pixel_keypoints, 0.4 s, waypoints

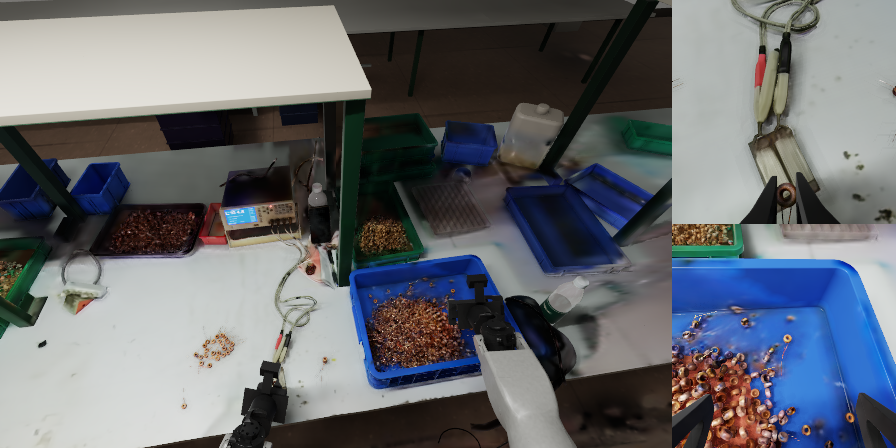R 361 211 906, 9 -18 98, 99 -10 -10, 89. L -157 406 844, 7 -11 99, 98 17 -5, 11. Base. Camera 975, 0 -66 -75

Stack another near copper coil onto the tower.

R646645500611617500652613500 L463755544481718535474714537
